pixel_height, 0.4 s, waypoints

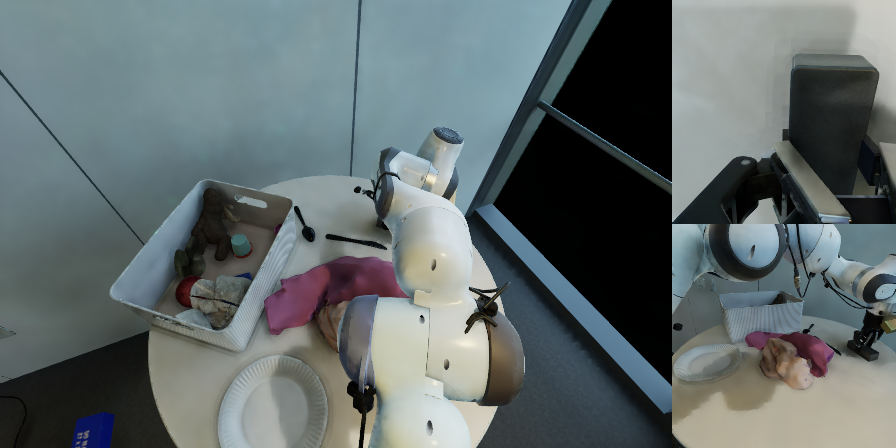R 198 742 608, -14 99 10, -32 5 -94, 48. Camera 768, 0 78 63, 100 0 0

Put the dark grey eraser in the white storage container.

R400220032499501500460
